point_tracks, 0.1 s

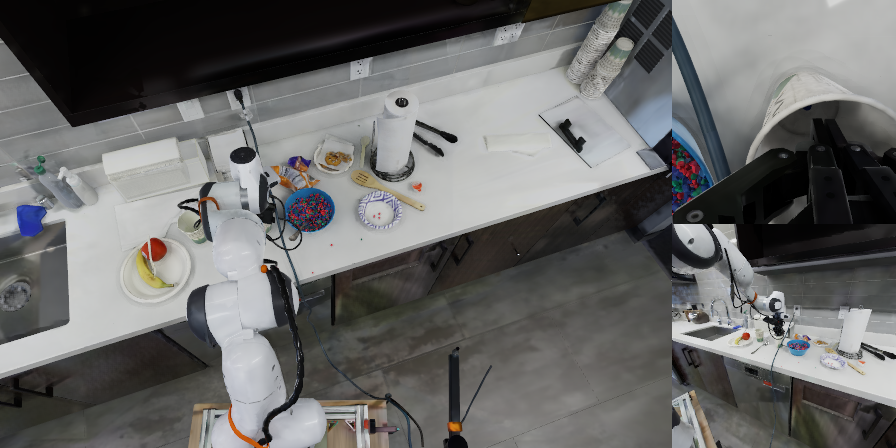R -257 -23 1454, -2 47 88, -99 -13 4, 5. Camera 1360, 0 -47 -88
0: (254.1, 198.4, 1.348)
1: (262.8, 217.7, 1.453)
2: (255.5, 216.7, 1.454)

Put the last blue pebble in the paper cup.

0: (253.3, 197.7, 1.348)
1: (262.3, 216.9, 1.453)
2: (256.5, 216.1, 1.455)
